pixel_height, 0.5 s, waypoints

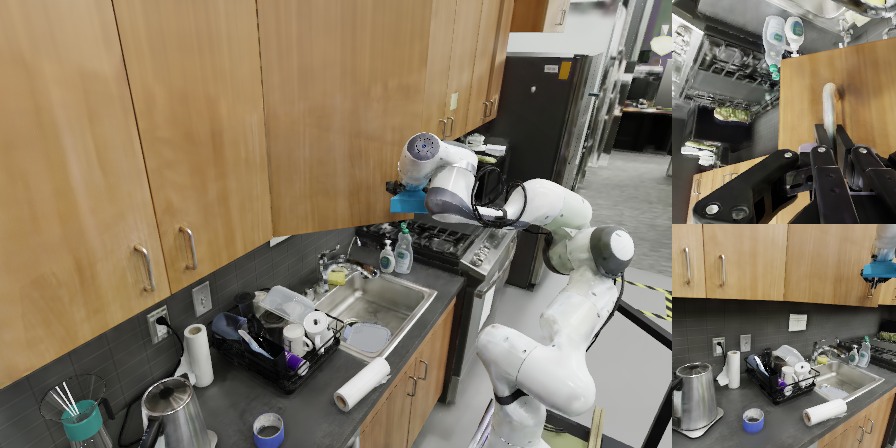R 210 437 1158, 5 63 77, -100 0 6, 10. Camera 1038, 0 42 91, 100 0 0

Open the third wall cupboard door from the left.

R415215603502505499490
